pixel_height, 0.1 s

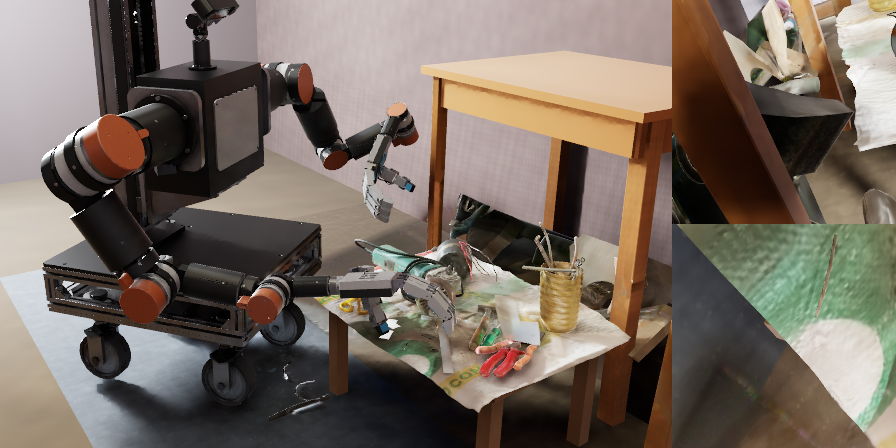R 142 822 1572, 20 96 -19, -67 27 69, 134, tips -100 -39 148, -160 -195 131, -129 -211 129, -102 -232 126. L 210 729 2291, 89 33 -30, -33 2 -95, 145, tips -104 35 147, -157 205 127, -127 222 126, -95 235 127. Camera 854, 0 34 94, 100 0 0

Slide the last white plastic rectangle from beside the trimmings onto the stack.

R398327032499495500501i499499499m500500500r500500500 L405191125500500500499t500500500m500500500r500500500
